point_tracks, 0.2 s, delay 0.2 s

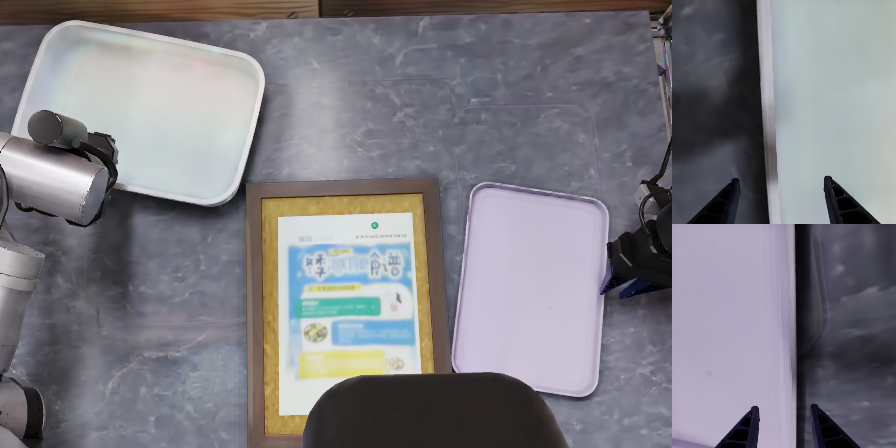R 403 96 1077, -27 43 86, 96 20 20, 31. L -324 -63 1059, -9 -6 99, 21 -98 -4, 49. Camera 1123, 0 -24 -97
0: (668.6, 257.9, 0.974)
1: (598.8, 287.3, 1.072)
2: (629.7, 293.8, 1.082)
10: (88.2, 180.0, 0.939)
11: (113.4, 155.8, 1.057)
12: (103.6, 203.5, 1.060)

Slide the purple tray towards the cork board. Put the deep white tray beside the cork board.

0: (668.7, 258.0, 0.974)
1: (599.0, 287.2, 1.072)
2: (629.3, 293.7, 1.082)
10: (89.3, 178.7, 0.942)
11: (114.6, 154.4, 1.060)
12: (105.5, 202.5, 1.063)
